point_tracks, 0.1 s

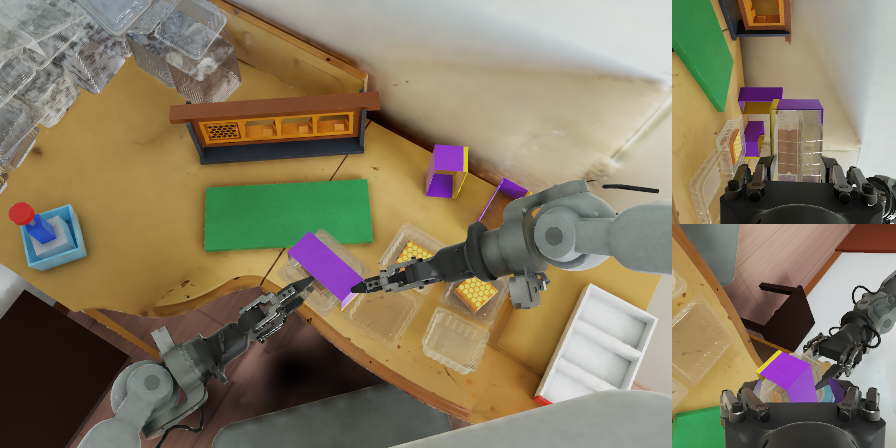R 51 92 925, -78 27 57, -58 4 -81, 78. L -43 96 967, 80 -56 22, 0 -37 -93, 49. Camera 1083, 0 -37 -93
0: (441.5, 267.0, 0.857)
1: (387.6, 282.5, 0.965)
2: (351.7, 290.3, 0.886)
10: (242.8, 332.7, 0.940)
11: (307.0, 279.9, 0.935)
12: (308.8, 292.3, 0.999)

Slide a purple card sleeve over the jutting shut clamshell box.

0: (455.2, 281.1, 0.890)
1: (389.4, 291.3, 0.985)
2: (363.8, 289.0, 0.898)
10: (242.8, 332.6, 0.940)
11: (307.1, 280.5, 0.938)
12: (308.7, 291.8, 0.996)
